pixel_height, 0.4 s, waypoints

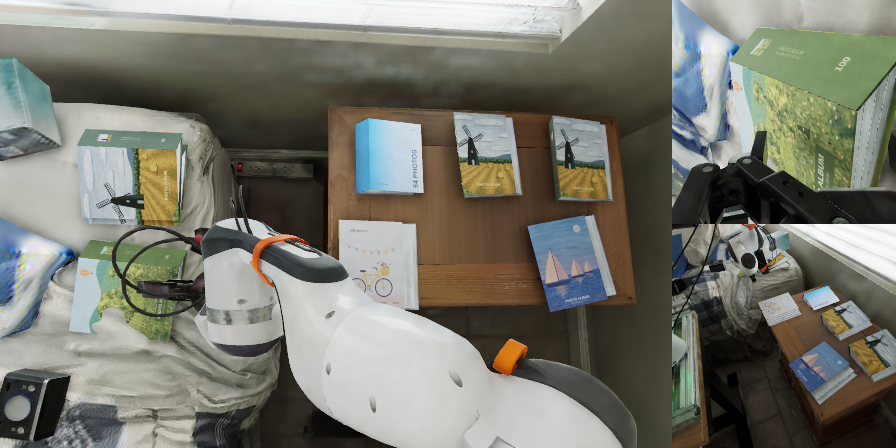R -251 851 16, -84 54 8, 55 84 1, 84. Camera 876, 8 98 16, 100 -8 0

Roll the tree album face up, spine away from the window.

R159288026500500500499
